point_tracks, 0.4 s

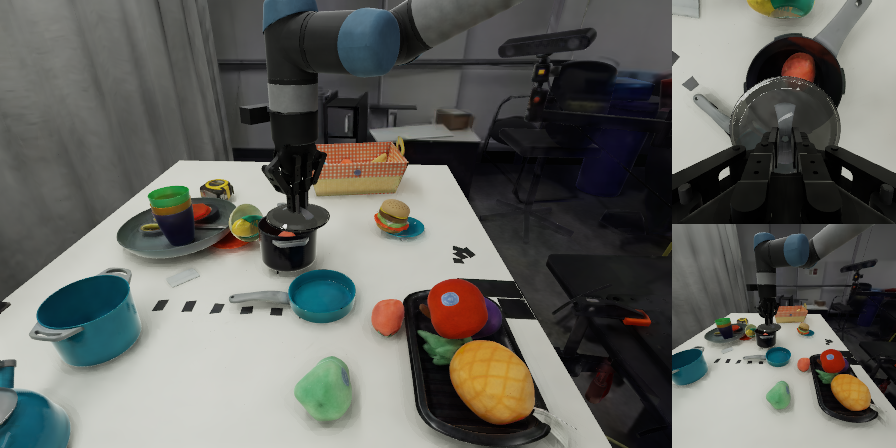R -67 -39 630, -1 89 45, 64 -34 69, 12. Camera 427, 0 -87 -50
0: (294.9, 132.1, 0.576)
1: (291.2, 204.2, 0.619)
2: (304.2, 198.8, 0.641)

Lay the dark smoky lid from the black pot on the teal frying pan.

0: (320.9, 156.2, 0.501)
1: (318.5, 233.5, 0.553)
2: (327.1, 228.4, 0.566)
